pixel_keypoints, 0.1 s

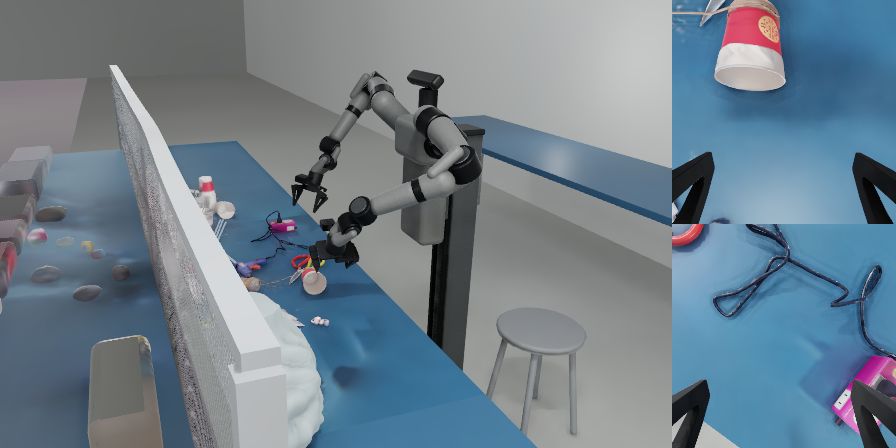R -118 -67 2254, -34 94 -1, -86 -30 42, 89. L -13 126 1764, -12 65 75, 96 -11 25, 89. Camera 843, 0 -94 -34

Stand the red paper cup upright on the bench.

R481429516478478513457465519 L496536496508564500473571500
